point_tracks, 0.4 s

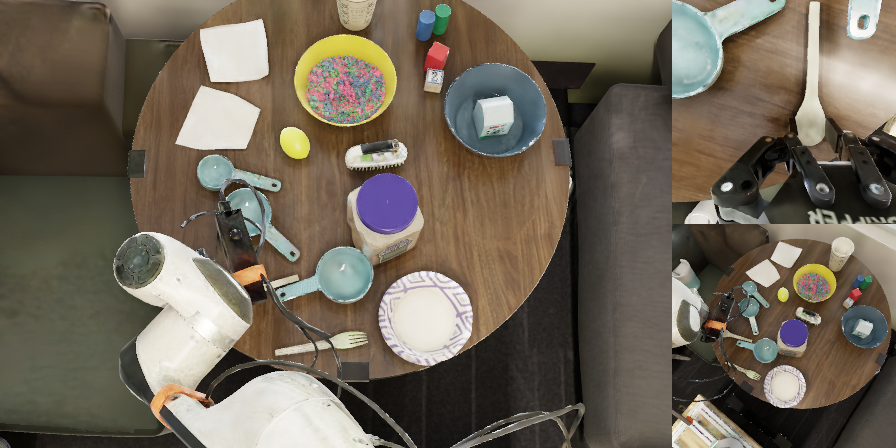R -184 123 1221, 15 23 96, 31 91 -26, 38. Camera 1219, 0 -30 -95
0: (199.6, 288.6, 1.106)
1: (218.6, 282.6, 1.229)
2: (228.1, 315.8, 1.214)

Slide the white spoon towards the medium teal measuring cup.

0: (189.5, 285.7, 1.109)
1: (213.6, 293.1, 1.227)
2: (216.4, 304.7, 1.221)
